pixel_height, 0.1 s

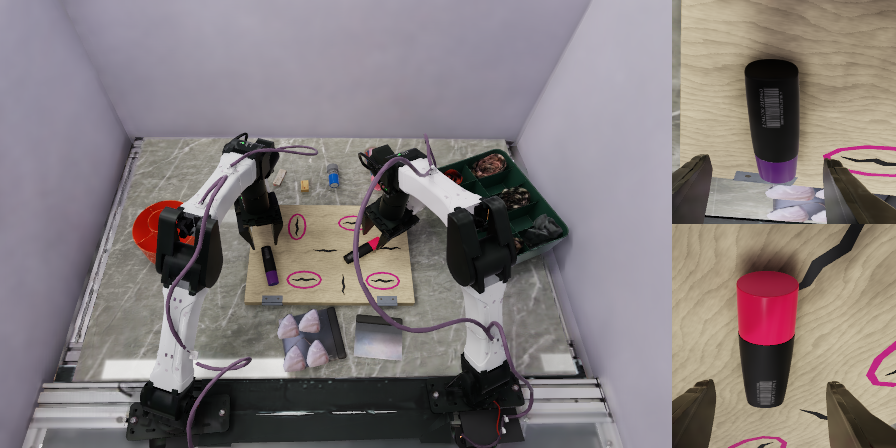R 124 902 529, -1 100 -1, 60 -1 -80, 51. L -148 898 513, 2 99 -12, 97 1 25, 50. Camera 972, 3 85 53, 100 -3 0

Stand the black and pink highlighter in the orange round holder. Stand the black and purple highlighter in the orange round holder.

R374236068496507501499 L264241077497498500501
